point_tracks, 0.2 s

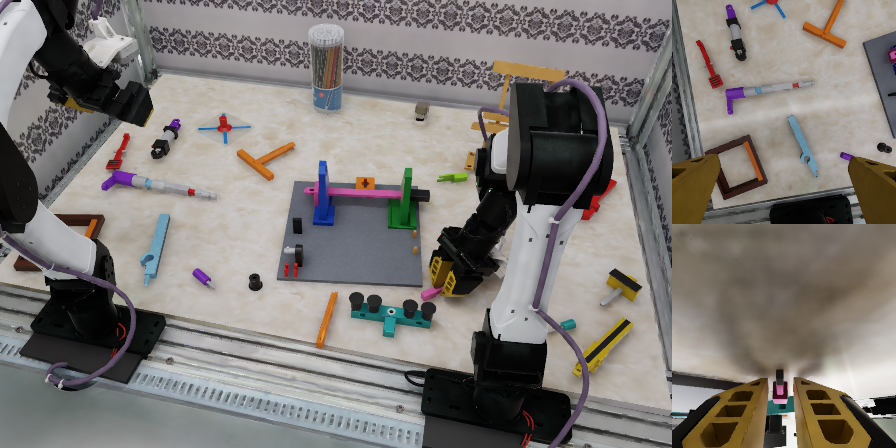R 176 105 949, -44 78 45, 46 62 -64, 16. L -347 -174 902, 17 38 91, 92 27 -29, 92. Camera 755, -1 -71 -70
0: (482.8, 231.3, 0.896)
1: (436.4, 280.1, 0.961)
2: (449.0, 295.2, 0.938)
10: (68.8, 65.3, 0.792)
11: (144.0, 121.1, 0.885)
12: (86.1, 105.7, 0.918)

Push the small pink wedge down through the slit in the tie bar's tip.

0: (482.9, 230.4, 0.897)
1: (436.6, 279.2, 0.962)
2: (449.2, 294.3, 0.939)
10: (68.8, 65.3, 0.792)
11: (144.3, 121.1, 0.885)
12: (86.0, 105.6, 0.918)
